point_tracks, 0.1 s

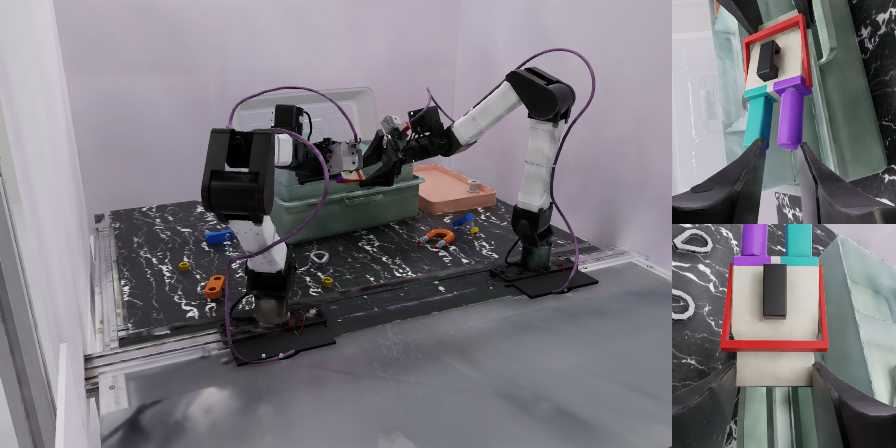R 60 -122 1402, -94 27 -21, -34 -79 51, 49. L -28 -123 1300, 58 5 81, 7 99 -11, 24. Camera 583, 0 -93 -37
0: (405.9, 161.4, 1.428)
1: (365.8, 184.4, 1.385)
2: (355.5, 163.2, 1.420)
10: (289.2, 161.9, 1.202)
11: (324.3, 178.9, 1.298)
12: (323.0, 159.7, 1.303)

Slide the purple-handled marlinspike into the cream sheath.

0: (406.1, 161.9, 1.428)
1: (363.0, 178.4, 1.396)
2: (359.1, 170.6, 1.409)
10: (282.2, 159.2, 1.185)
11: (318.0, 177.0, 1.280)
12: (317.2, 158.0, 1.285)
